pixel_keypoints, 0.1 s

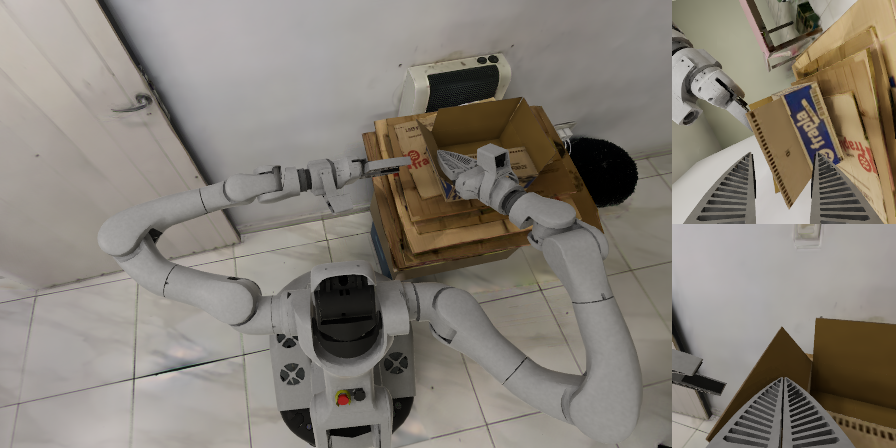R 272 -177 924, -40 -53 74, 89 -40 20, 0. L 164 -151 922, 96 -18 21, -19 10 98, 71. Camera 1735, -1 -46 -89

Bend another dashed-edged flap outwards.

R630432506596403505602399505 L517419501555419506569401499
